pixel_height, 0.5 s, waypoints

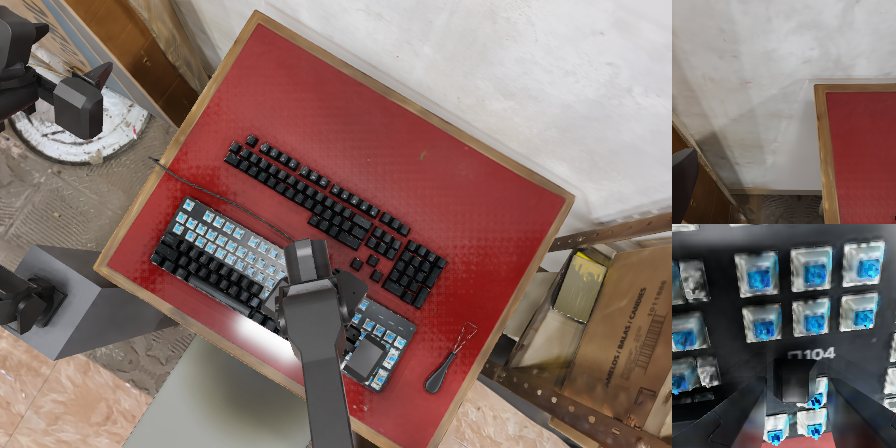R -17 852 -86, 4 98 -18, 82 -14 -56, 24. L -310 600 266, 39 63 68, 86 2 -52, 86. Camera 890, 0 99 10, 100 0 0

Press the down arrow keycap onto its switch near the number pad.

R327334034500500500482 L073051290500500500501
